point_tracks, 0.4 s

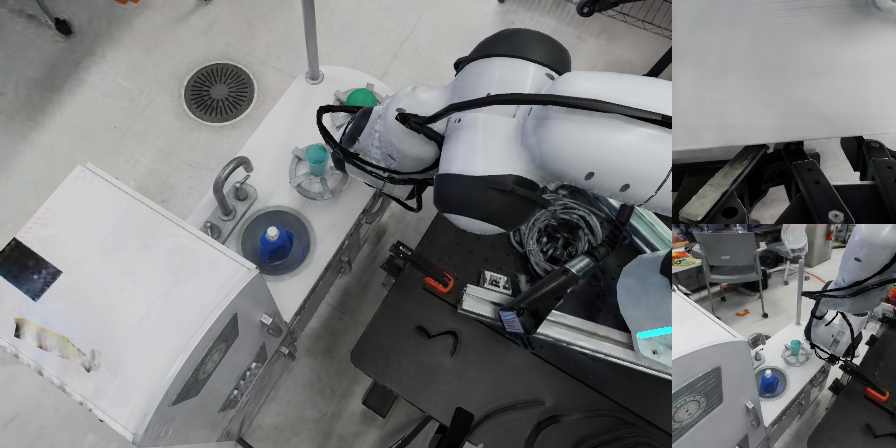R 155 -132 1248, 0 15 99, 52 -84 13, 35. Camera 1081, 0 -35 -94
0: (411.3, 150.9, 1.129)
1: (398.2, 175.8, 1.244)
2: (410.4, 155.8, 1.251)

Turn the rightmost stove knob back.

0: (412.0, 151.7, 1.133)
1: (400.5, 173.6, 1.250)
2: (409.9, 158.2, 1.254)
